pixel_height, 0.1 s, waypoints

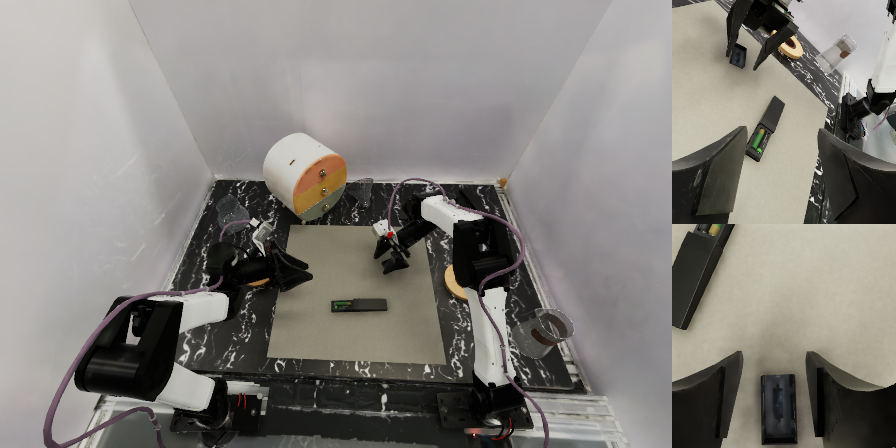R 113 769 460, -78 54 -32, -37 0 93, 56. L -98 648 371, 94 4 33, 28 -60 -75, 60. Camera 817, -2 78 62, 100 3 0

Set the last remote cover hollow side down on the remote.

R380262050500500500501 L300265183488489490499
